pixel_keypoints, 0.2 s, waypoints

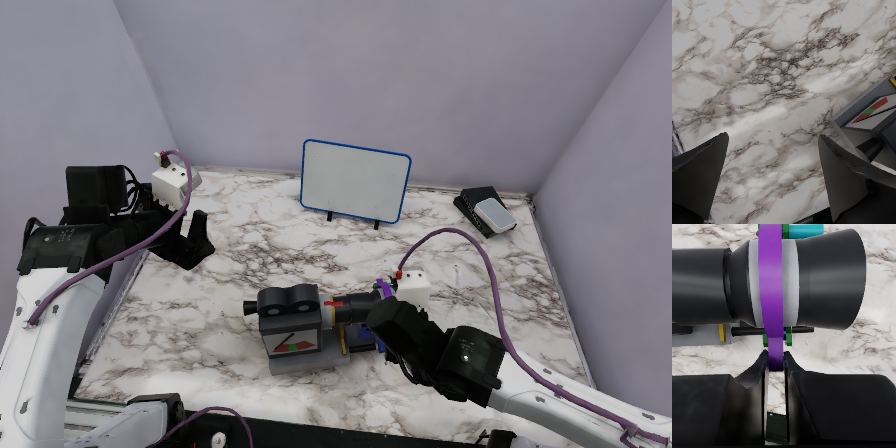R 110 210 666, -11 -10 99, 99 -7 10, 13. L -265 23 646, 38 -16 91, 86 41 -29, 81. Camera 810, 3 -63 -78

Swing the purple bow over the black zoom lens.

R580716503555670504565668502 L300540500378535501340502499
